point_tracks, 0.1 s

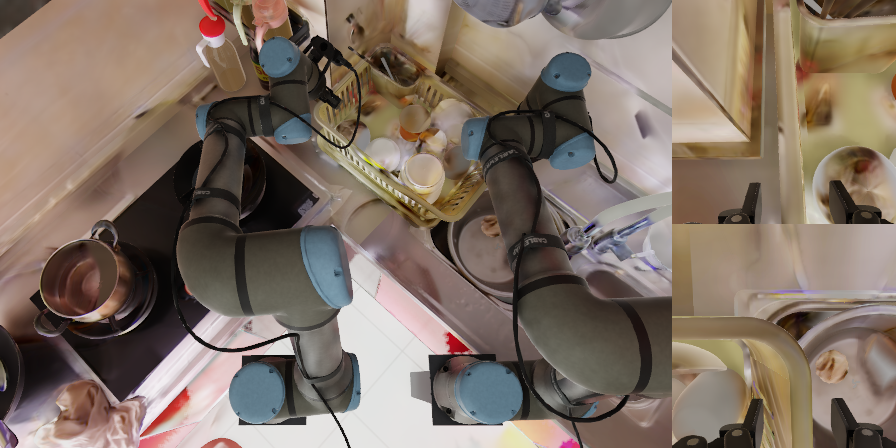R 411 -169 1118, 4 31 95, 74 63 -24, 48. L -20 -322 1190, 31 -2 95, 74 63 -23, 49. Camera 1218, -4 -30 -95
0: (527.5, 126.9, 1.004)
1: (498.2, 144.0, 1.126)
2: (522.1, 161.1, 1.110)
10: (310.9, 83.7, 1.076)
11: (338.3, 104.0, 1.182)
12: (318.2, 88.5, 1.198)

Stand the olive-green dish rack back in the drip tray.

0: (536.5, 114.2, 0.954)
1: (504.9, 133.5, 1.076)
2: (529.9, 151.1, 1.060)
10: (301.8, 77.2, 1.026)
11: (331.3, 98.8, 1.132)
12: (310.3, 82.7, 1.148)
